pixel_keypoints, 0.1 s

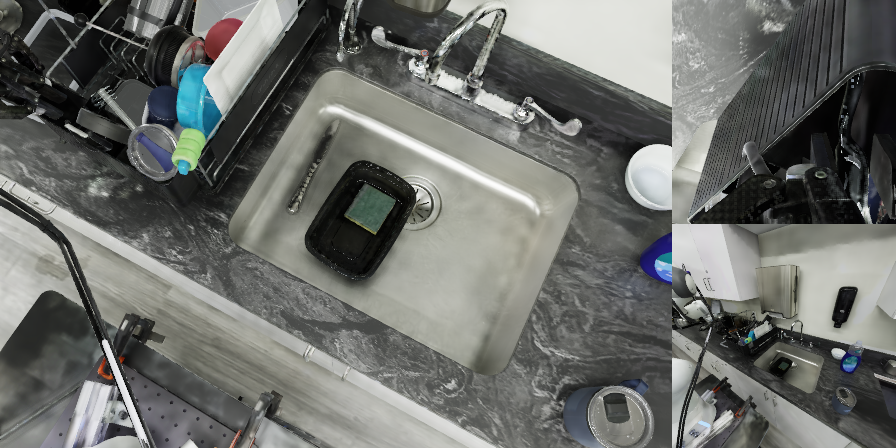R -427 -182 858, 55 35 76, 2 -91 40, 24. Camera 943, 0 -30 -95

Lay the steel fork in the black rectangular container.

R155266519229348518234310519
